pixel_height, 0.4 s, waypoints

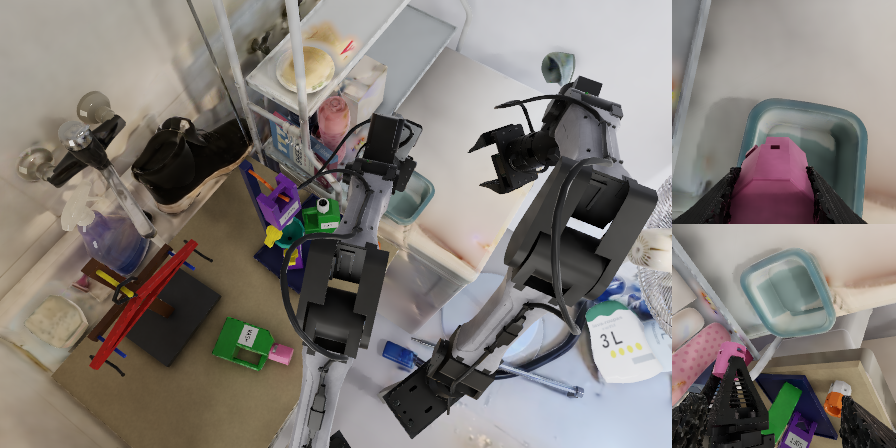R 274 719 422, -41 87 27, 33 42 -85, 65. L 125 803 481, 32 76 57, 87 0 -49, 32. Camera 987, 0 92 39, 100 0 0

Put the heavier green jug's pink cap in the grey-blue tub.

R496163283504500487501 L412169139504504498468
